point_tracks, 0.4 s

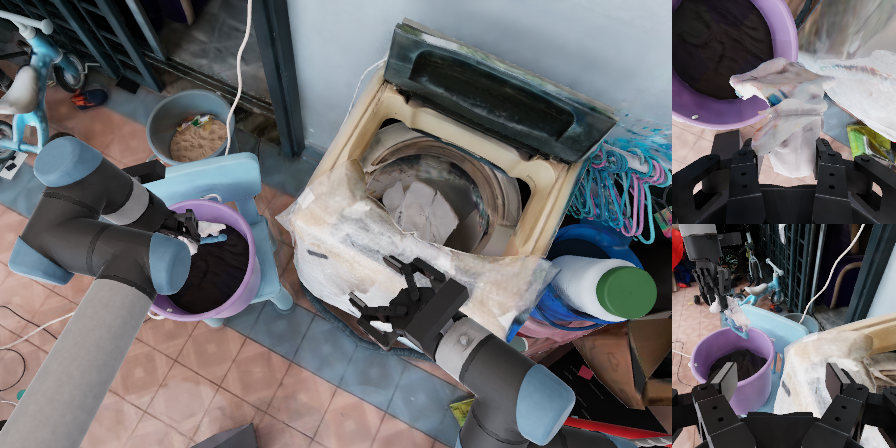R 58 88 665, -63 -42 65, 69 -68 23, 72. L -299 31 833, 26 41 88, 96 -22 -18, 36. Camera 1666, 0 -32 -95
0: (432.3, 324.6, 0.588)
1: (352.6, 301.7, 0.655)
2: (392.1, 259.7, 0.676)
10: (143.6, 213.5, 0.728)
11: (196.4, 236.9, 0.828)
12: (170.7, 243.0, 0.838)

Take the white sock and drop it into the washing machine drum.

0: (368.3, 303.2, 0.612)
1: (296.4, 289.8, 0.678)
2: (332.7, 246.7, 0.701)
10: (143.3, 200.9, 0.657)
11: (196.5, 238.1, 0.747)
12: (188.4, 236.2, 0.757)
